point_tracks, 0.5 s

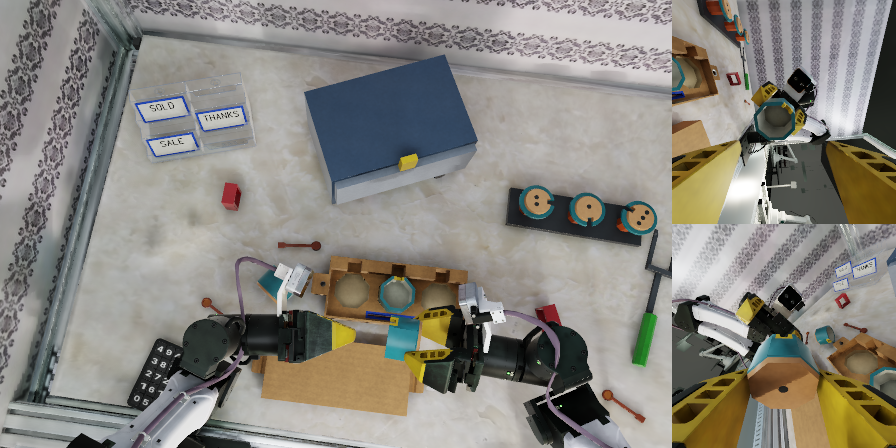R 108 163 734, -98 -15 15, 21 -50 84, 58. L 15 153 728, 100 -1 -5, -5 -18 -98, 81. Camera 946, 0 -24 -97
0: (503.4, 358.3, 0.716)
1: (412.0, 362.4, 0.701)
2: (416.6, 323.6, 0.767)
10: (260.1, 335.3, 0.734)
11: (345.8, 336.2, 0.679)
12: (348.0, 334.5, 0.778)

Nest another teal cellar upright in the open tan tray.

0: (502.2, 360.5, 0.707)
1: (411.4, 356.6, 0.705)
2: (412.6, 336.2, 0.734)
10: (260.1, 335.4, 0.734)
11: (345.7, 336.3, 0.678)
12: (347.9, 334.6, 0.778)
